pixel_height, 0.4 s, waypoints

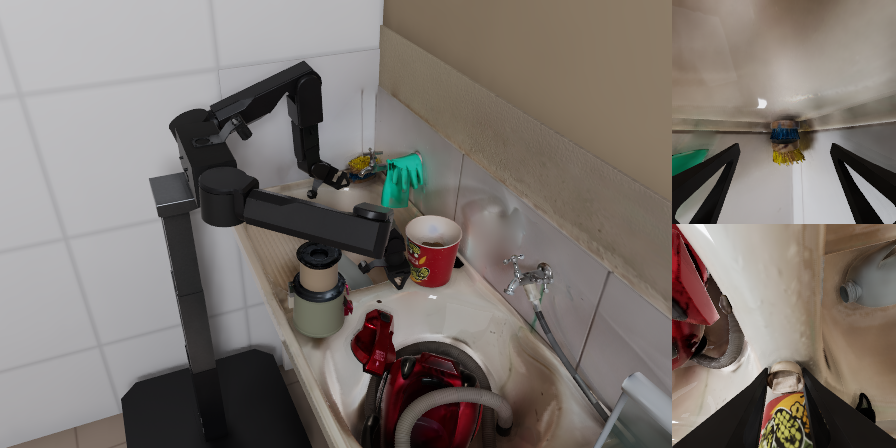R 182 1123 1339, 16 99 3, -19 0 98, 37. L 8 1083 1877, 59 62 53, -67 1 74, 99. Camera 1393, 0 56 83, 100 0 0

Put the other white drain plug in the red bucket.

R394268319502503501463 L338179310500500500501
